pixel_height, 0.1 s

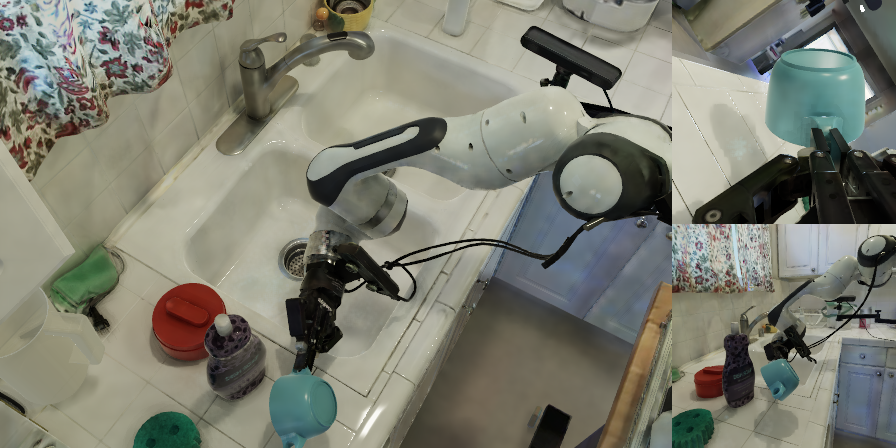R -49 914 350, -21 1 -98, -54 -84 10, 9. Camera 1007, 0 83 55, 100 0 0

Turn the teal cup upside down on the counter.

R306372070497505437491
